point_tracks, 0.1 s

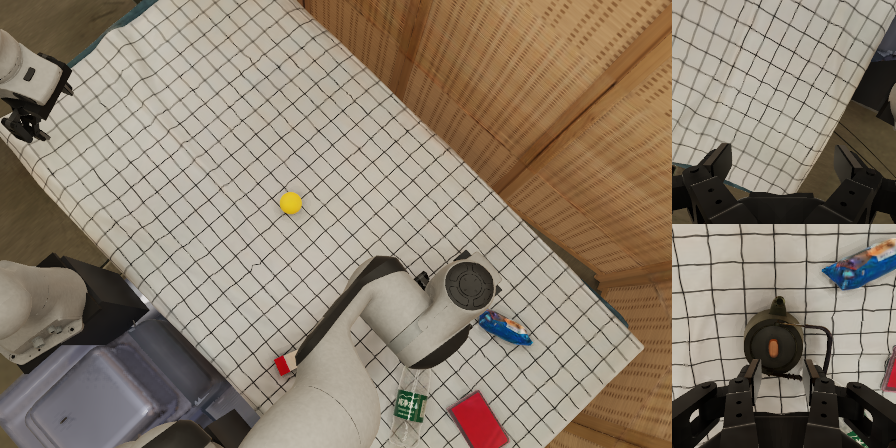R 196 161 1092, 3 23 97, 63 75 -20, 36. L -505 -199 1012, 0 22 98, -36 91 -21, 85. Camera 1255, 0 -21 -98
0: (446.4, 300.7, 0.975)
1: (427.3, 295.8, 1.098)
2: (446.4, 318.3, 1.086)
10: (19.0, 82.5, 0.895)
11: (42.0, 139.3, 1.001)
12: (68.9, 88.5, 1.023)

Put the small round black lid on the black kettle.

0: (445.4, 300.2, 0.968)
1: (423.7, 294.0, 1.090)
2: (443.0, 316.6, 1.081)
10: (18.9, 82.5, 0.895)
11: (42.0, 139.3, 1.001)
12: (68.7, 88.5, 1.023)
